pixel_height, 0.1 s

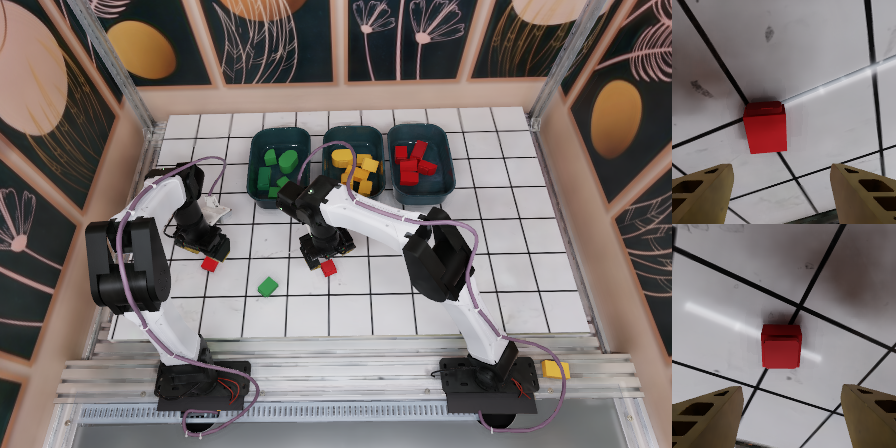R -37 885 417, 5 100 -2, 89 -4 45, 57. L -327 894 435, 3 99 -15, 92 -9 -37, 56. Camera 956, -2 87 50, 100 2 0

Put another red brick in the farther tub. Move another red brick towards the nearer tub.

R327260062500503503500 L206252059507499502501
